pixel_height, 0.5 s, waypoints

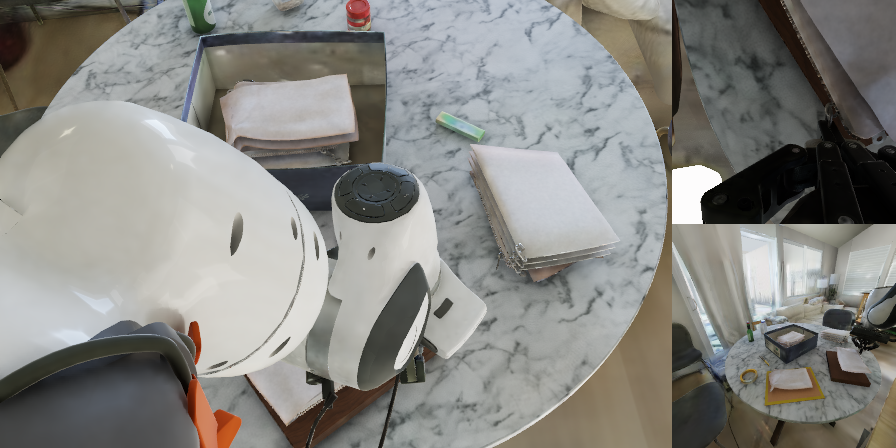R 24 789 328, 9 100 0, -4 0 100, 1. Camera 869, -7 83 55, 100 9 0

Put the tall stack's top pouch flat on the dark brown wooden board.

R417352061500500498499
